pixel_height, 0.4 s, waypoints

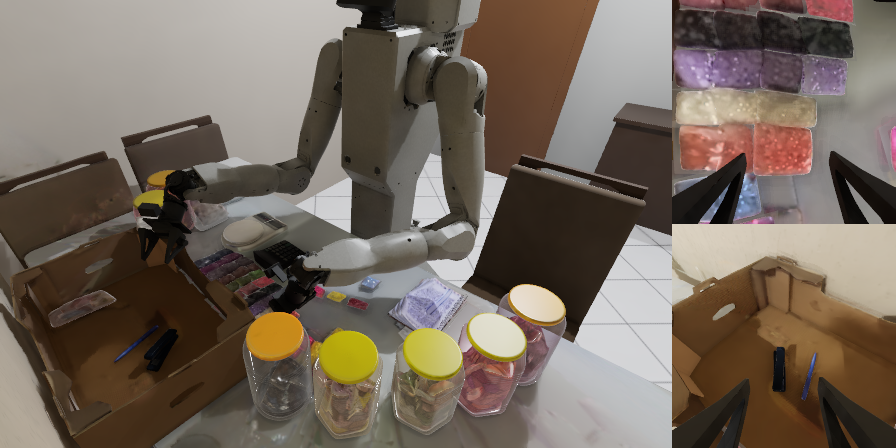R -449 590 714, -13 50 -85, -99 0 16, 58. L -135 782 721, -31 91 28, 66 -1 75, 74. Camera 828, 0 57 83, 100 0 0

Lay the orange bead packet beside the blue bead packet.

R156257238500500500501 L288313026500500500501
